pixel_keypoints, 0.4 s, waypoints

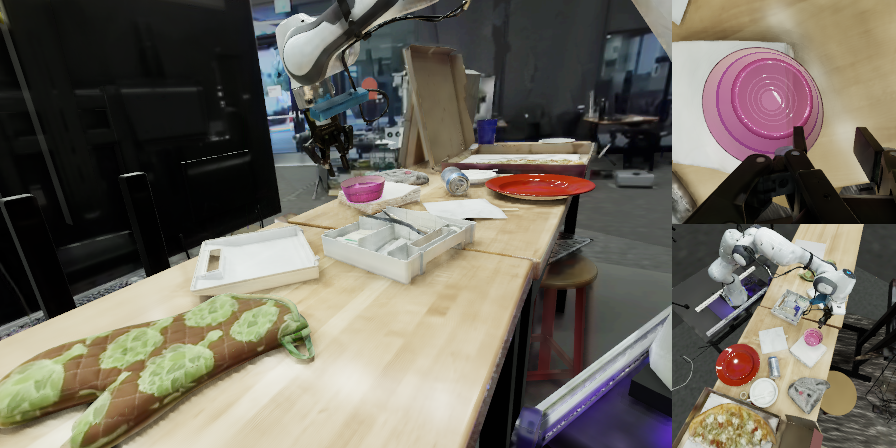R 7 -140 897, 31 85 43, -79 48 -37, 41. Camera 276, -9 -94 -32

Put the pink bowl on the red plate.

R496387527521443527500461524
